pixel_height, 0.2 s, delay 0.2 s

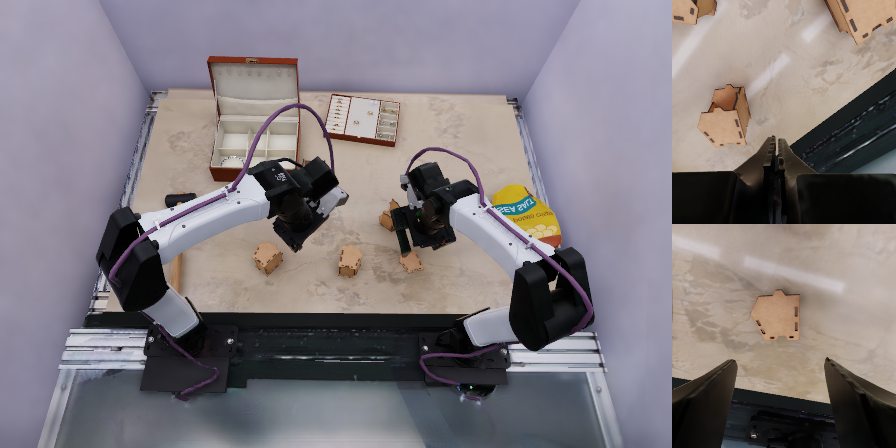R 208 881 405, -8 97 22, 97 2 26, 71. L -69 823 382, 17 98 14, 70 -1 -71, 3. Camera 960, 2 88 47, 100 -2 0

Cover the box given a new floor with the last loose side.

R410250045501496498499 L236238151501461501499
